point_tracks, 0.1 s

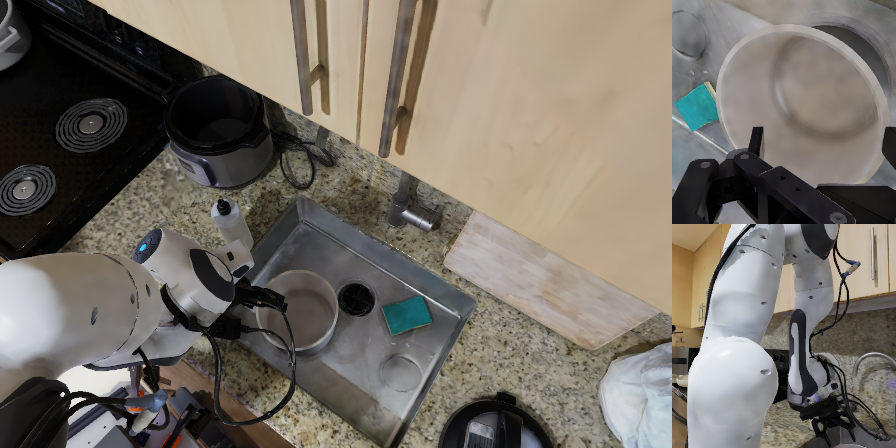R -149 185 962, 47 44 77, -86 1 52, 86. Camera 1135, 0 -45 -89
0: (234.2, 289.5, 0.869)
1: (288.1, 308.8, 0.934)
2: (251.2, 304.7, 0.989)

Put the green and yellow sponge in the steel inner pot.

0: (260.1, 288.2, 0.867)
1: (308.3, 313.8, 0.933)
2: (270.3, 301.7, 0.989)
